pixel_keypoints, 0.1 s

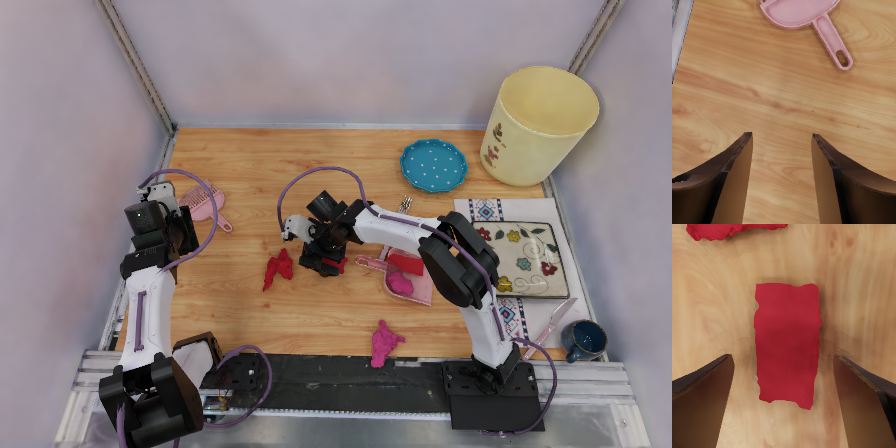R -28 91 1032, -45 41 79, 14 -85 51, 75. L -355 31 935, -17 -30 94, 97 -21 10, 43. Camera 966, -2 -51 -86

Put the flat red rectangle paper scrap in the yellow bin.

R510531513484582511491529513 L336549500360516500336524500
